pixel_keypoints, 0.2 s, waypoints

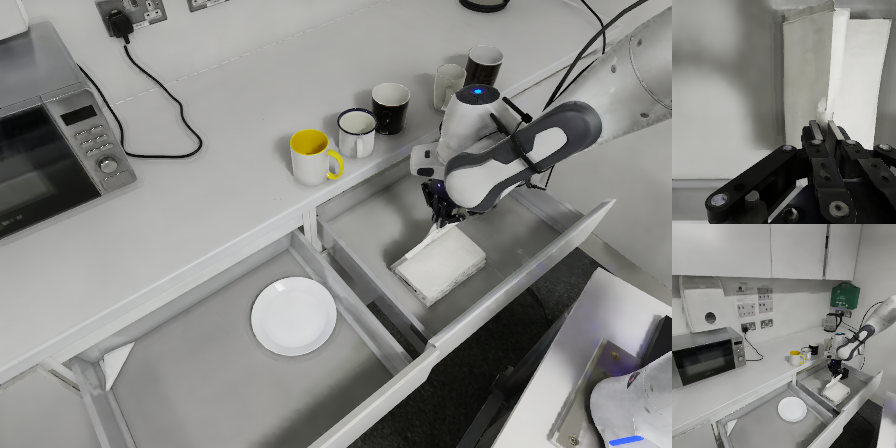R 232 -6 970, 1 61 79, 60 63 -49, 9. Camera 710, 0 -61 -80

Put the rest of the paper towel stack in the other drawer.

R633470479616518479623527483
